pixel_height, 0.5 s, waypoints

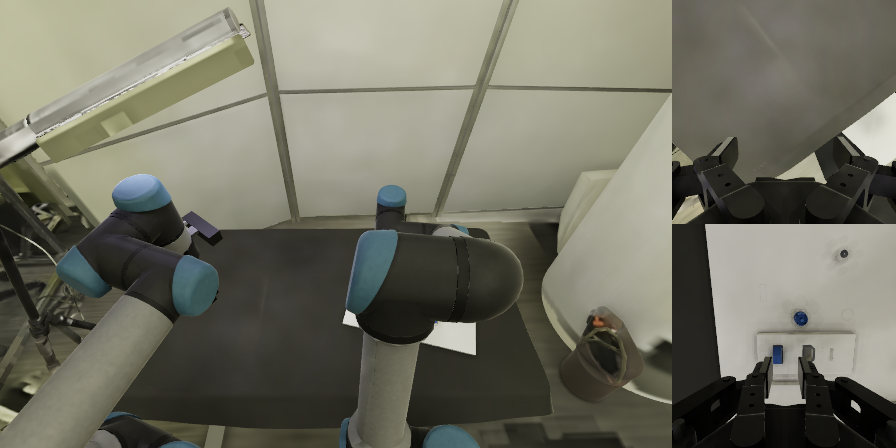R 133 898 680, 0 100 0, 96 0 -27, 25. L -317 650 429, 2 100 2, 78 0 -62, 85. Camera 970, -2 72 69, 100 2 0

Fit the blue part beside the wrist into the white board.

R433256067500497500501
